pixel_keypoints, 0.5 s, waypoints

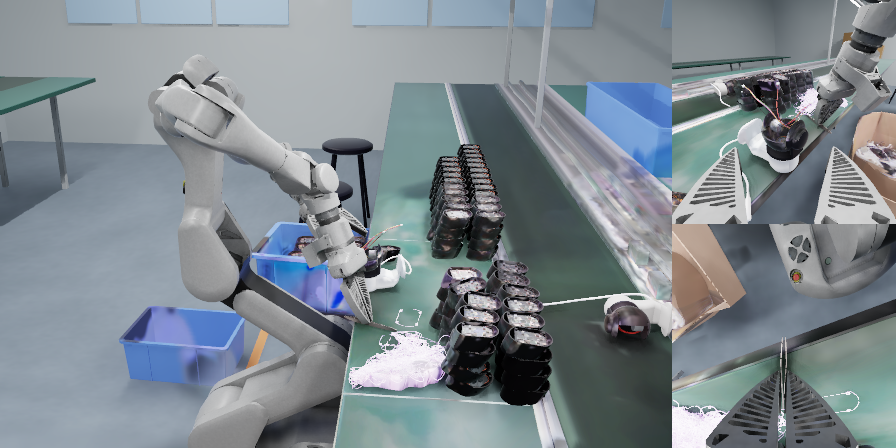R 69 216 1618, 35 93 13, 50 -30 81, 5. L 22 36 1839, 53 61 -59, -82 19 -53, 119. Camera 776, 0 -94 -34

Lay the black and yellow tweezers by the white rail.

R513559497529632499532627495 L485480500486529499530513501
